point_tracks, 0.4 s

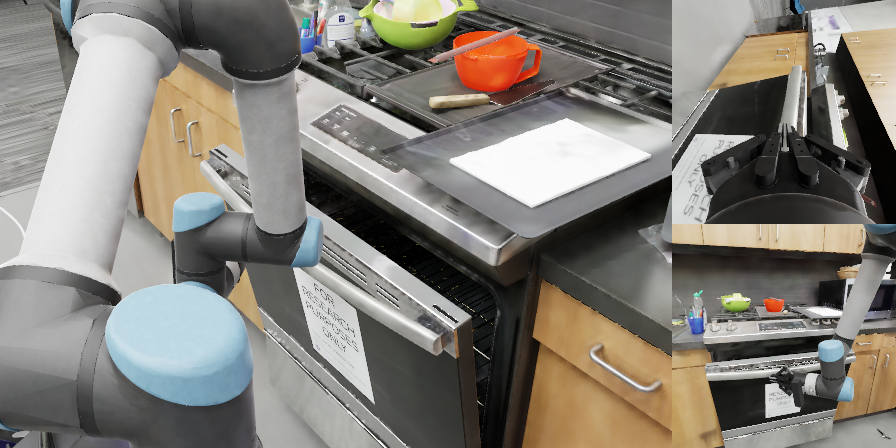R -174 21 1413, 13 -35 93, 3 -93 -36, 6. Camera 649, 0 -85 -52
0: (223.7, 261.4, 1.302)
1: (241.4, 241.7, 1.418)
2: (241.1, 228.8, 1.409)

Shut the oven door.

0: (228.3, 267.6, 1.307)
1: (243.4, 243.3, 1.420)
2: (243.1, 233.4, 1.412)
